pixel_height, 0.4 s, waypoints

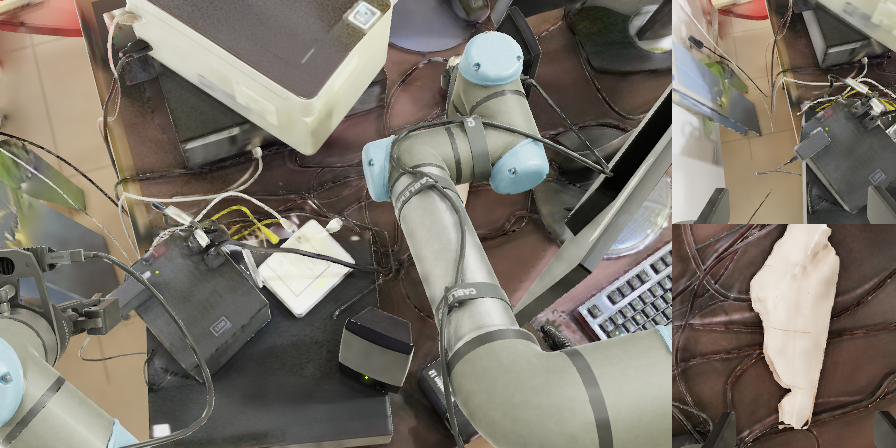R 187 1344 569, -1 100 -7, 100 1 -7, 88. L -310 1033 277, -5 88 47, 99 0 11, 88. Camera 1461, 0 94 34, 100 0 0

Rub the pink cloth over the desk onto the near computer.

R458175106498500500500
